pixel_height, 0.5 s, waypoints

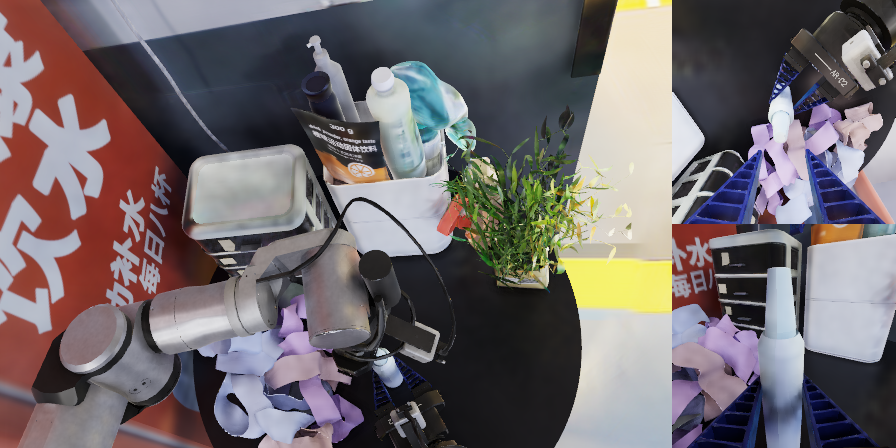R -149 958 228, -44 0 90, 90 0 44, 38. L -151 830 226, 0 100 -1, -35 -1 -94, 45. Camera 1063, -21 86 46, 97 24 0

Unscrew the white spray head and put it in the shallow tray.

R384366104500500500462 L371348224501500500499
